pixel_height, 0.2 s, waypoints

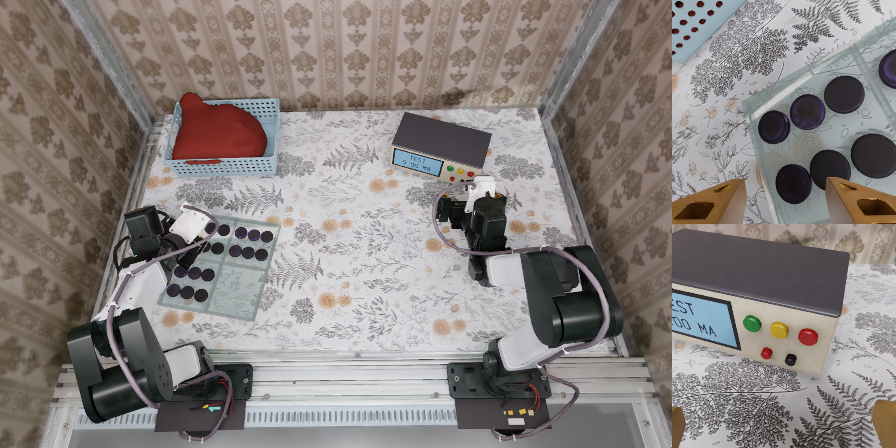R 275 852 551, 3 36 93, 100 -1 -3, 93. L -369 865 469, 3 72 69, 80 39 -45, 40. Camera 944, -3 87 49, 100 4 0

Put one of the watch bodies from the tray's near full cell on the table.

L194255076471542516499
